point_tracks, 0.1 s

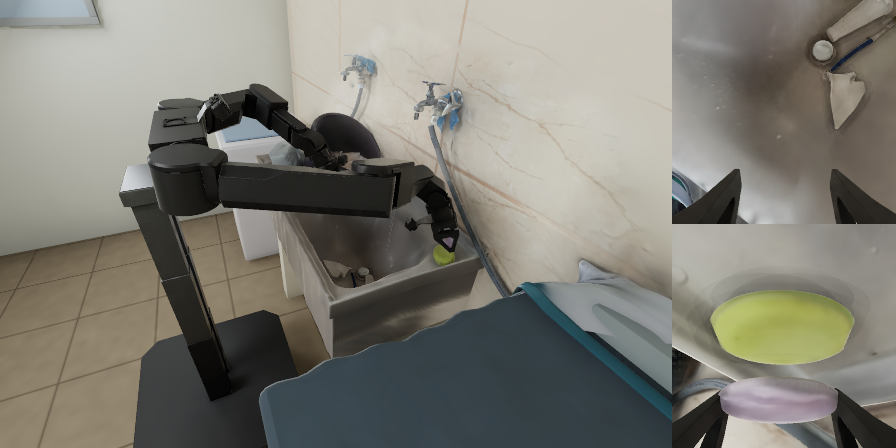R 332 53 950, 39 81 44, 21 -54 82, 60. L -11 -134 1180, 39 84 38, -52 54 -67, 53. Camera 855, 0 -83 -56
0: (439.8, 207.9, 0.898)
1: (451.1, 250.6, 0.918)
2: (449.0, 234.6, 0.983)
10: (319.1, 156.4, 1.135)
11: (327.4, 191.7, 1.156)
12: (338.0, 182.2, 1.205)

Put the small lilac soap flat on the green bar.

0: (440.0, 206.8, 0.895)
1: (451.0, 249.1, 0.918)
2: (449.1, 233.7, 0.979)
10: (319.1, 156.4, 1.135)
11: (327.3, 191.8, 1.155)
12: (338.1, 182.2, 1.205)
